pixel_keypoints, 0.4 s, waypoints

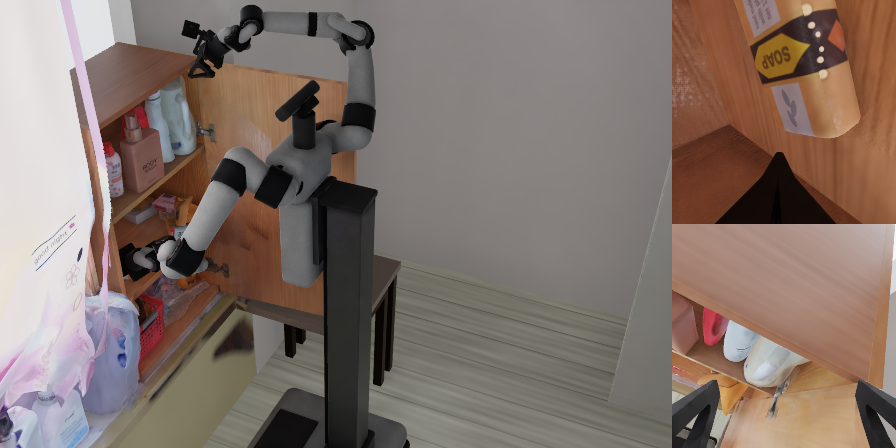R -397 -451 2347, -73 35 58, 6 -82 57, 89. L -642 140 2454, -69 35 64, 52 85 10, 0. Camera 1545, 0 -83 -56

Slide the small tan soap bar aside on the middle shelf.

R387231500357280501363243499 L304551500284575499280567499
